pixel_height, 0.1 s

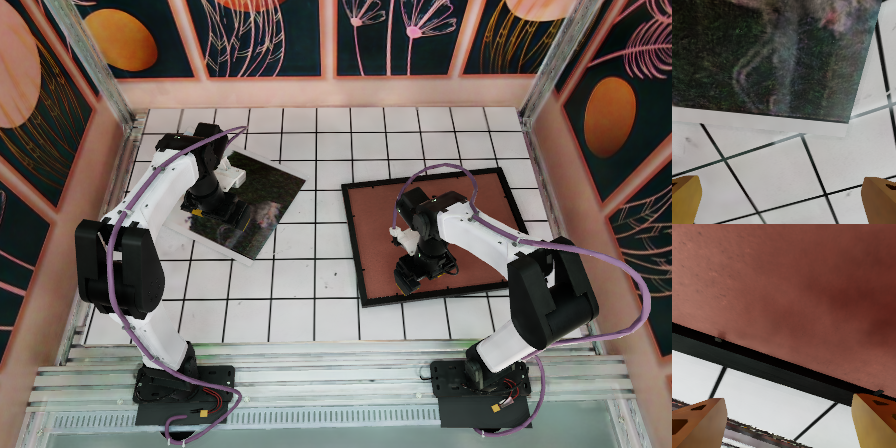R 191 889 366, 0 99 -14, 86 7 50, 62. L -252 823 488, 1 100 5, 93 1 -36, 78. Camera 948, 0 87 50, 100 0 0

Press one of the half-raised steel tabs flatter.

R416285055500500502499 L221219125500500500501
